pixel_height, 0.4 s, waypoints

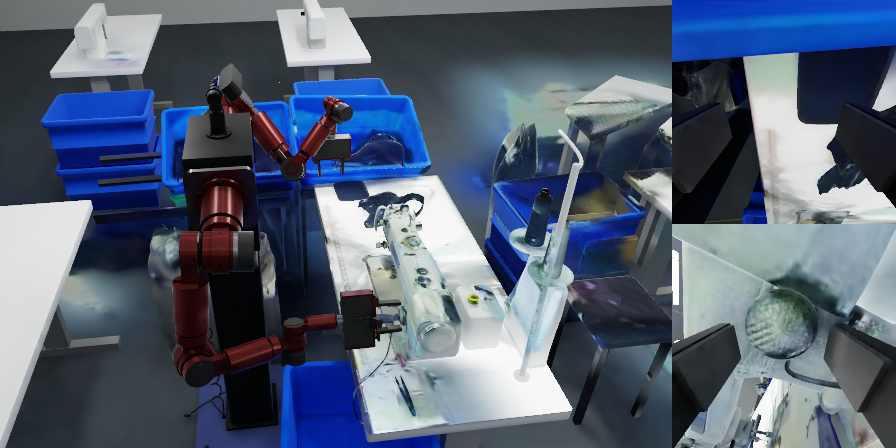R 161 1102 1174, 99 0 14, 6 91 -40, 62. L -21 1124 2001, 0 100 -2, 99 1 15, 78. Camera 1228, 0 56 83, 100 0 0

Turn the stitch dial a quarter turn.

R400315126500500500498
